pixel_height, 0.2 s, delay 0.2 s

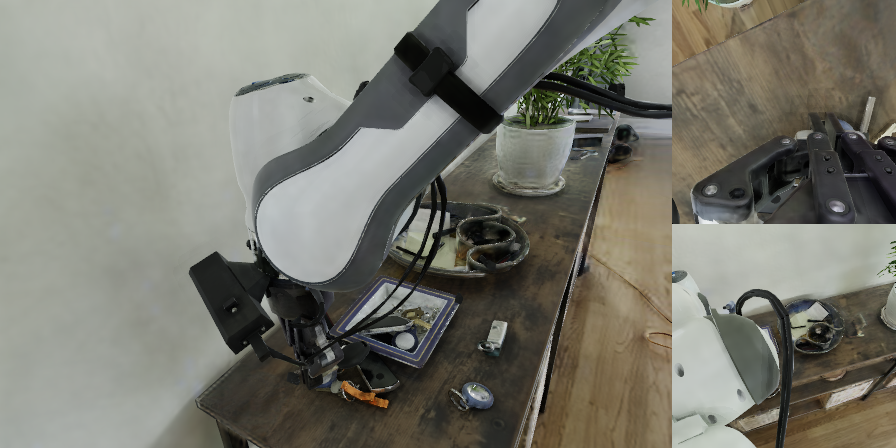R -63 392 375, -1 100 0, -51 -1 86, 7. Camera 427, -4 45 89, 100 8 0

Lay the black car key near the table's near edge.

R312355069500500498493
